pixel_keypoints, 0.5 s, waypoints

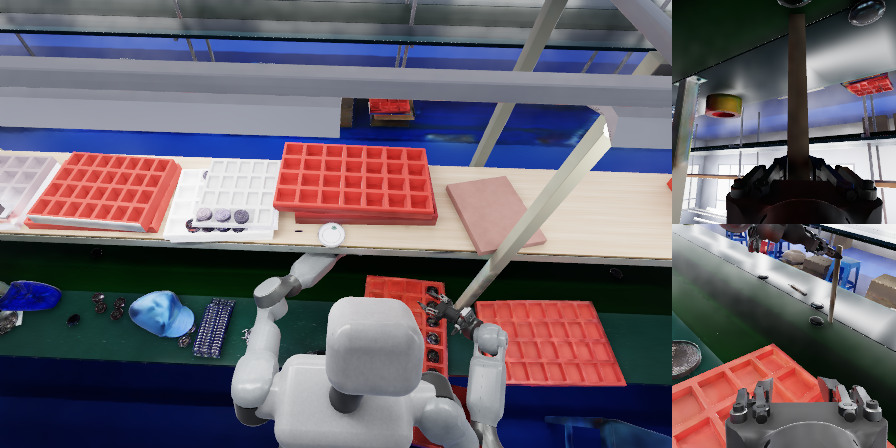R 345 293 1360, -52 -25 82, 73 -63 28, 53. L 154 -56 1559, 53 -45 72, -82 -48 31, 25. Camera 1470, 1 -57 -82

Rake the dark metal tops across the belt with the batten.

R610631500580622499594600501 L521500496532481494535484499
